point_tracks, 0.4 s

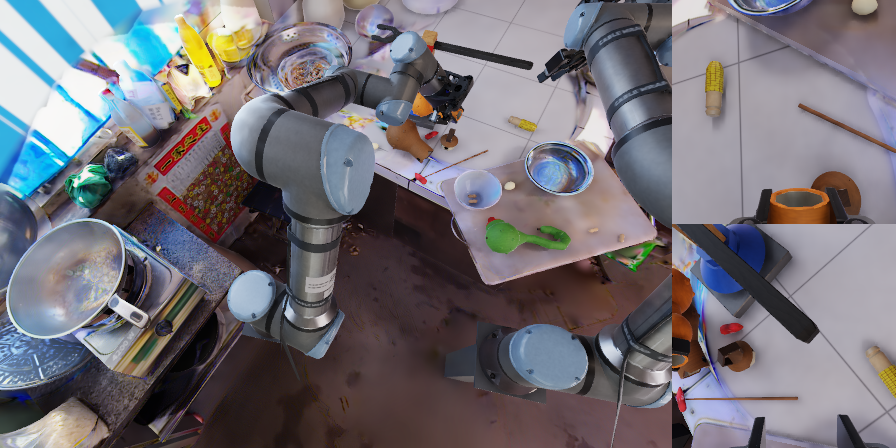R 548 -380 876, -31 22 92, 91 -22 36, 47. L 351 -318 991, 63 25 74, -50 86 13, 35. Camera 973, -11 -41 -91
0: (596.1, 43.4, 0.765)
1: (539.7, 77.3, 0.865)
2: (557.5, 75.8, 0.888)
10: (440.1, 92.6, 0.902)
11: (451.5, 123.0, 0.994)
12: (461.7, 106.1, 0.987)

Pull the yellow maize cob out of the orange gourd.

0: (596.4, 42.9, 0.764)
1: (540.0, 77.0, 0.864)
2: (557.6, 75.3, 0.887)
10: (457.5, 94.5, 0.899)
11: (470.1, 119.7, 0.989)
12: (474.3, 113.5, 0.986)
